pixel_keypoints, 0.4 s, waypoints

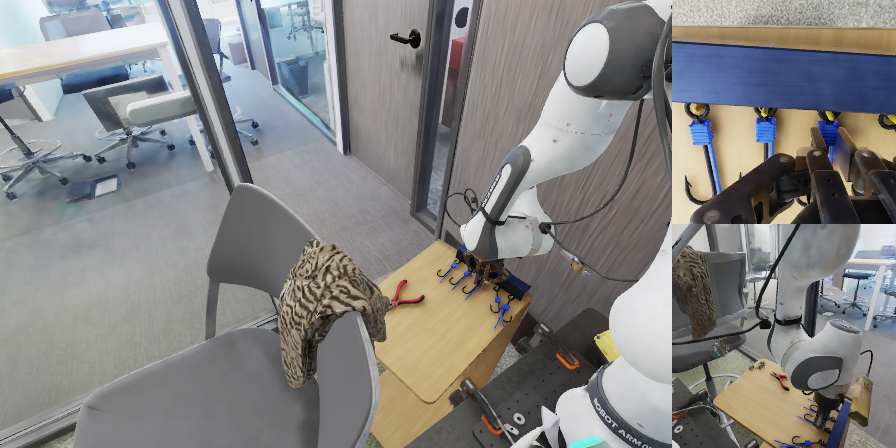R 422 168 957, 4 75 66, 65 48 -59, 14. Camera 840, -9 -74 -67

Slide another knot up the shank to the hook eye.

R654540492636575498651590487
